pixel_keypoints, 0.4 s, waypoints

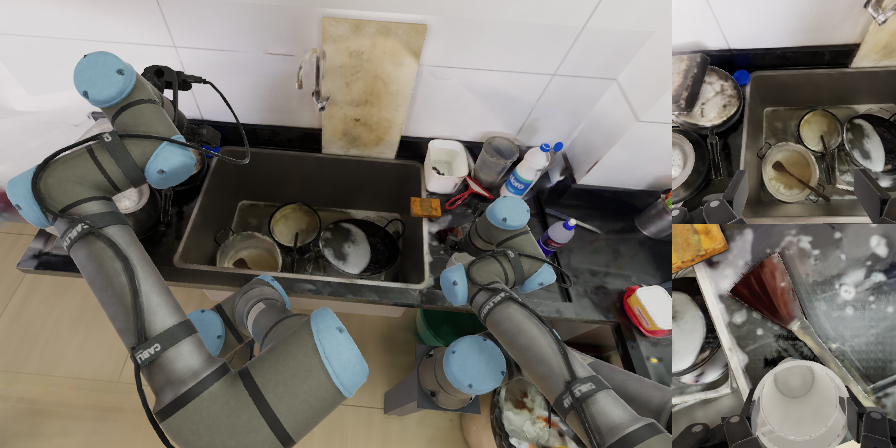R 366 96 999, 5 38 92, 91 37 -20, 67. L -319 -183 788, 2 4 100, 99 10 -2, 88. Camera 1008, 2 -53 -85

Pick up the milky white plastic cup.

R612483492585496487599510503
